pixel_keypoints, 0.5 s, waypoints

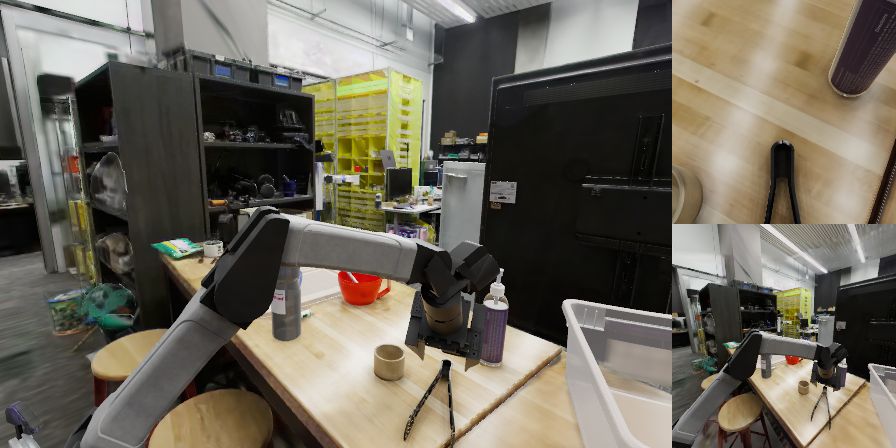R 197 250 621, 30 61 74, 90 9 -43, 73. Camera 446, 0 -98 -20

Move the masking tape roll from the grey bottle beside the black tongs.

R604674542587700530630717542
